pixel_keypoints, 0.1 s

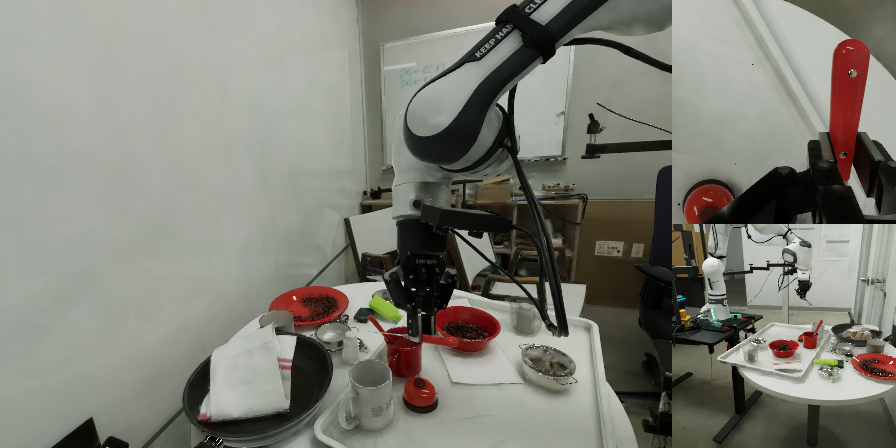R 125 157 474, -4 99 -14, -90 -10 -43, 15. Camera 527, -7 -97 -24

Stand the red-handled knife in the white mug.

R555541584554654531542652560
